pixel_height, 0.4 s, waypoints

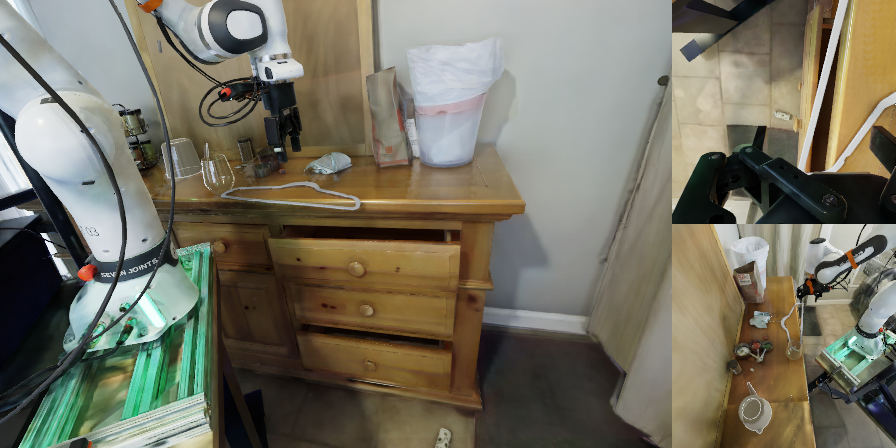R -133 212 766, 2 100 -2, 24 2 97, 88. Camera 347, -5 46 88, 99 11 0

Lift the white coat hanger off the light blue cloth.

R274174088503521502500
